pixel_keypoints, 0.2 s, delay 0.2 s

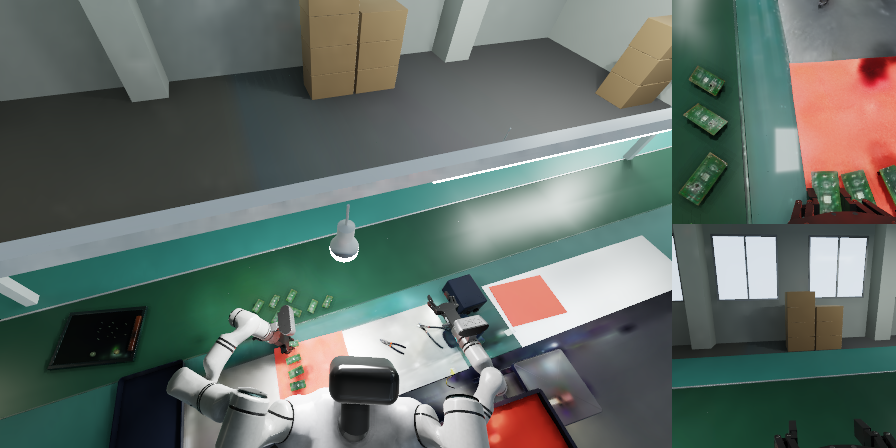R 377 270 1124, -23 -56 79, 97 -16 17, 64. L -173 459 1173, 34 53 78, 19 77 -61, 27. Camera 1262, 3 -62 -78

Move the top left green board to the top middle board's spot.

L459667510473681518471672504
